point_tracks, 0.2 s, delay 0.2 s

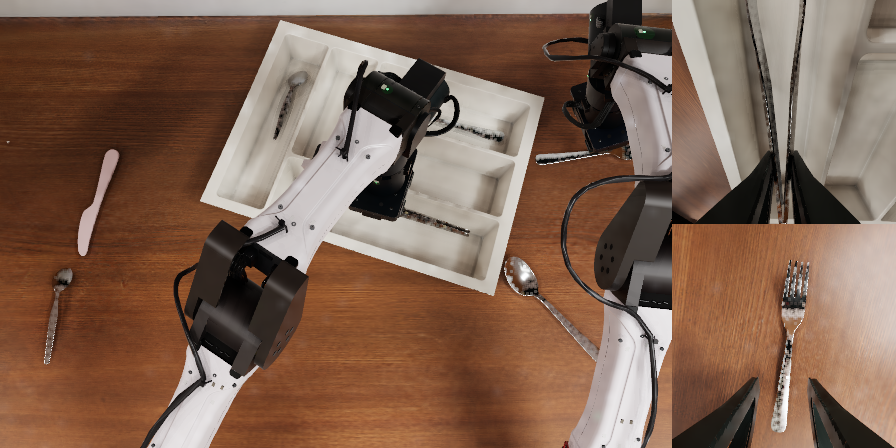R 394 -130 951, 30 27 91, 20 92 -34, 38. L 64 -27 884, 6 38 92, 31 -88 35, 14. Camera 903, 2 -34 -94
0: (608.2, 100.0, 0.841)
1: (594.5, 119.6, 0.961)
2: (608.0, 153.6, 0.941)
10: (383.0, 164.0, 0.774)
11: (385.7, 194.0, 0.890)
12: (378.5, 215.7, 0.878)

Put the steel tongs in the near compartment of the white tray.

0: (610.3, 98.7, 0.839)
1: (597.8, 118.0, 0.958)
2: (611.2, 152.6, 0.938)
10: (382.5, 163.5, 0.772)
11: (383.7, 197.8, 0.886)
12: (379.5, 210.5, 0.880)
